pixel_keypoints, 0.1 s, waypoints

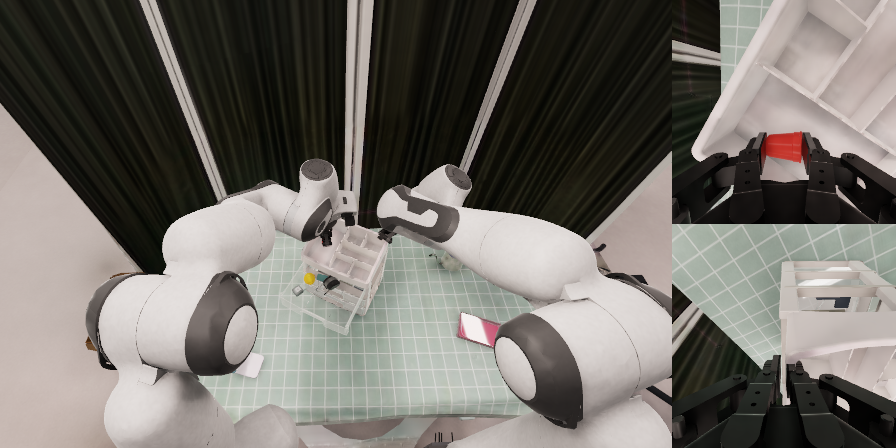R 135 29 1025, -38 40 84, -46 71 -54, 5. L -29 36 1054, 4 47 88, 12 87 -47, 32. Camera 1073, 0 -62 -79

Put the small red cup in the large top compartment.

R569491501548514499546520503 L491490501494532500491503504
